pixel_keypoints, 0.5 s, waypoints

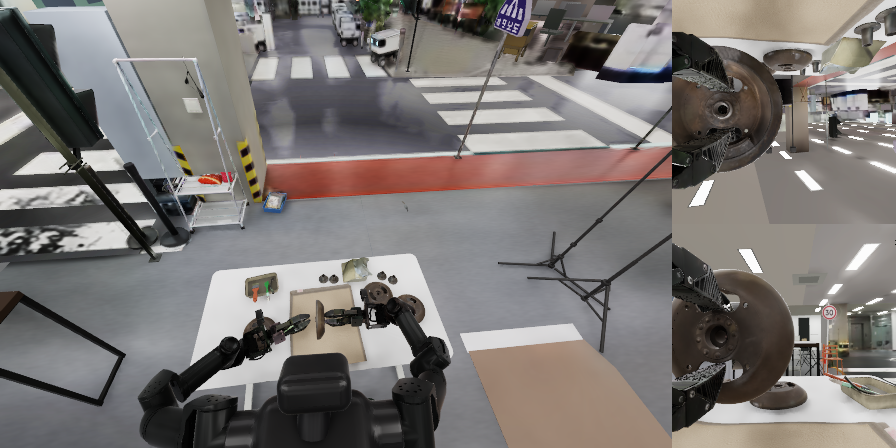R -51 411 1126, -100 4 -5, -1 69 72, 57. L -117 411 1122, 90 -31 31, 1 -69 -73, 45. Camera 1278, 0 -69 -73

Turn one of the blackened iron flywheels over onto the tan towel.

R516639500488638514488644487 L456662496482639502483647493
